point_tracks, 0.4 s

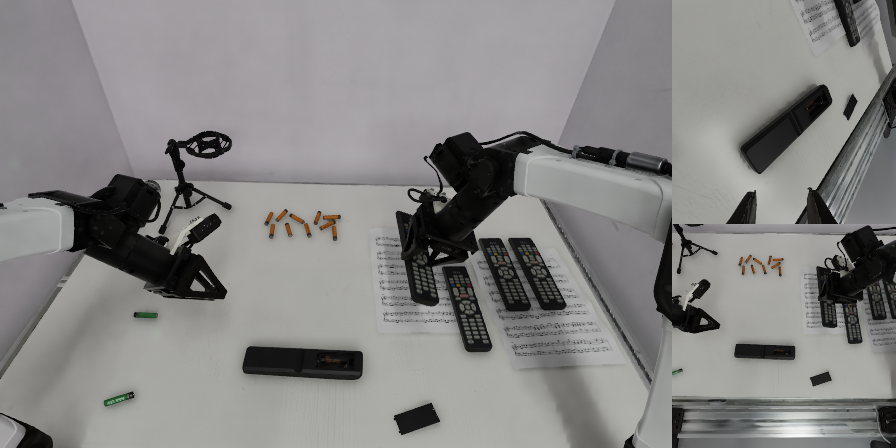R 146 58 735, -41 60 69, -91 -28 -31, 48. L -197 110 672, 72 50 49, 63 -16 -76, 33. Camera 670, 2 -76 -65
0: (461.3, 215.5, 0.652)
1: (435.4, 261.9, 0.746)
2: (402.4, 252.1, 0.725)
10: (143.4, 258.3, 0.613)
11: (220.6, 291.8, 0.652)
12: (207.3, 293.0, 0.692)

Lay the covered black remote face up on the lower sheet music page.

0: (451.7, 246.6, 0.695)
1: (450.4, 289.7, 0.781)
2: (420.7, 289.1, 0.779)
10: (107.0, 273.6, 0.579)
11: (179.9, 320.7, 0.627)
12: (169.0, 310.5, 0.667)
